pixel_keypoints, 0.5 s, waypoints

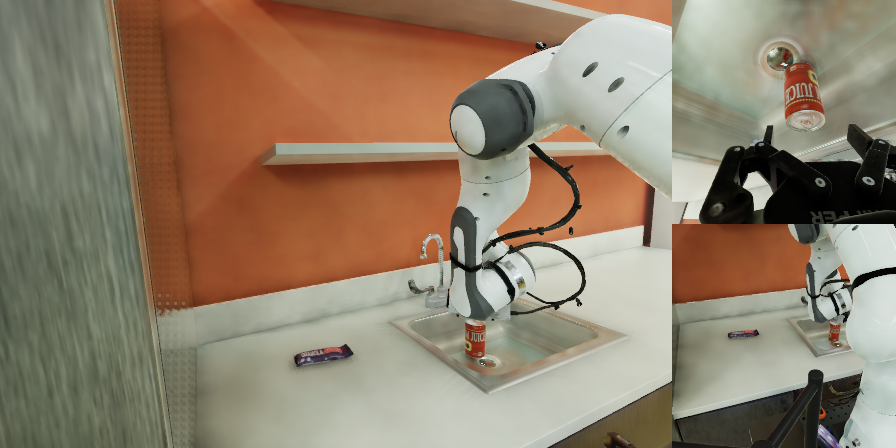R 399 265 939, 26 74 62, -92 0 39, 84. Camera 541, -5 -99 -14

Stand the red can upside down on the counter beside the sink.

R638600509657640509619633510
